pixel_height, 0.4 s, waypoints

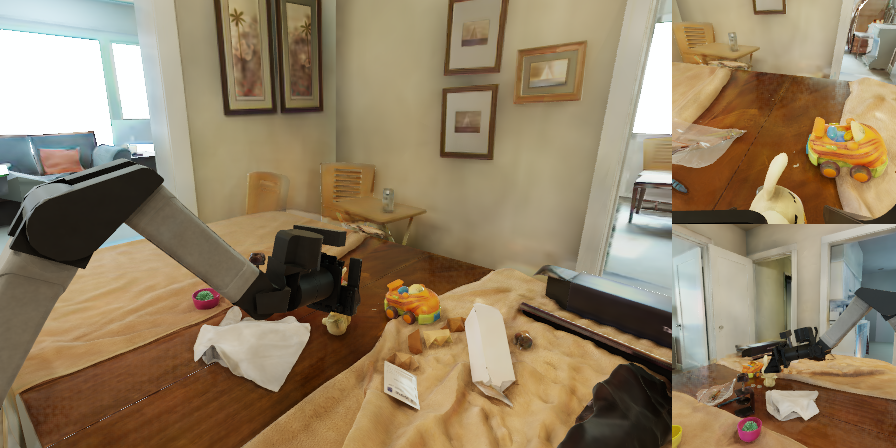R 8 360 691, 46 24 86, 88 -1 -47, 74. Camera 437, 0 29 96, 100 0 0

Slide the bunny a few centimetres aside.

R340303064496502503461
